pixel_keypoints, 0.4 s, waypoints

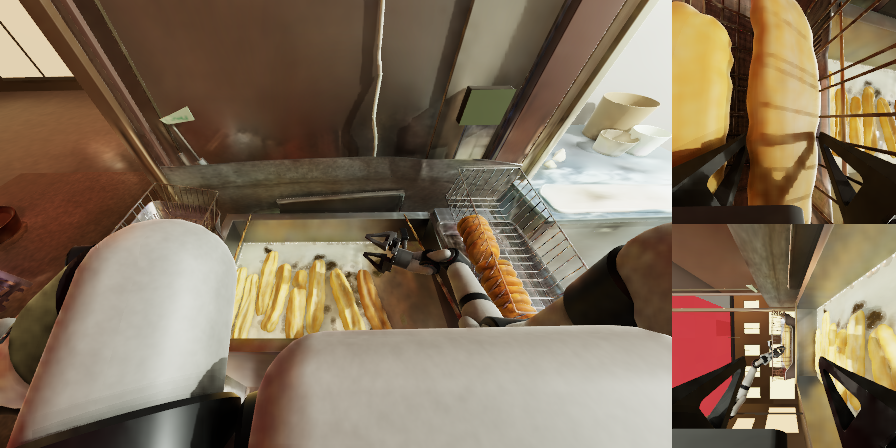R 102 71 747, -90 -30 30, 1 69 73, 90. L -492 134 714, 18 21 96, 97 -17 -15, 84. Base. Camera 841, -2 -68 -73

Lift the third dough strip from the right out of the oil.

R569553500533515495530549504 L268511349332520384299524373 B500500501
